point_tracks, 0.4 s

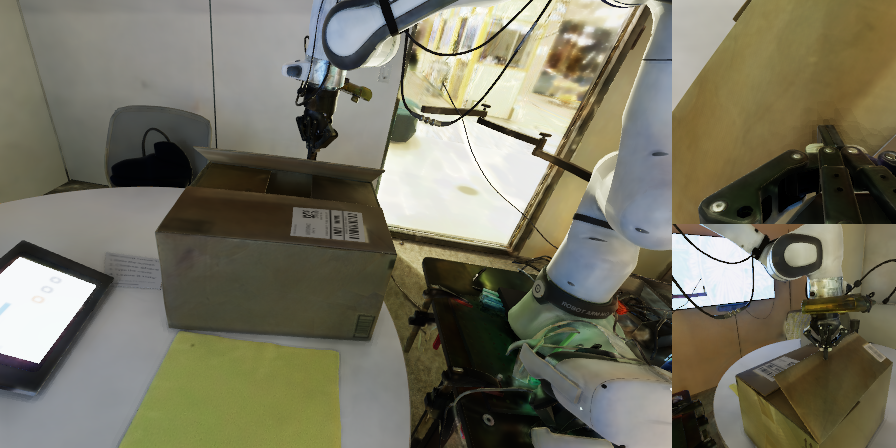R -58 -163 784, -19 83 53, 66 50 -56, 0. Camera 628, 15 -84 -52
0: (319.9, 105.2, 0.720)
1: (309.4, 154.6, 0.789)
2: (314.5, 157.9, 0.778)

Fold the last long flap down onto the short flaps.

0: (315.0, 126.3, 0.723)
1: (306.4, 174.3, 0.791)
2: (311.6, 177.6, 0.779)
